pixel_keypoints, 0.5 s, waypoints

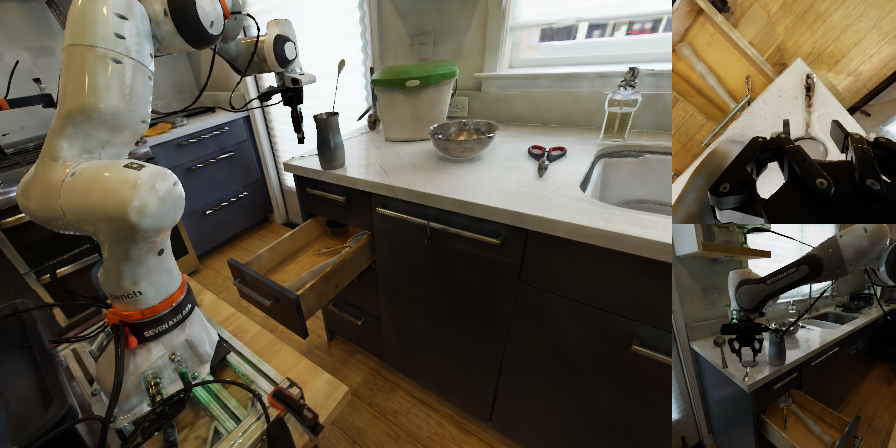R -118 -289 1124, 14 86 49, -6 -49 87, 52. Camera 369, -13 -85 -50

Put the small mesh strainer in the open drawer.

R461321511467379515467371506
